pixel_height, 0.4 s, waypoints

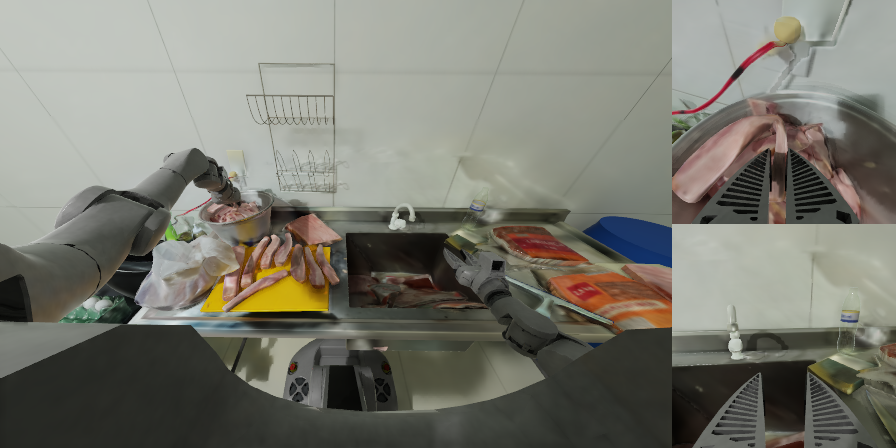R 460 500 533, 9 21 97, 100 0 -9, 54. L -477 437 789, -23 71 67, 94 -1 33, 19. Base. Camera 608, 0 57 82, 100 -1 0

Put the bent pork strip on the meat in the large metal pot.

R454252107500500500501 L236206160500500500481 B500500500
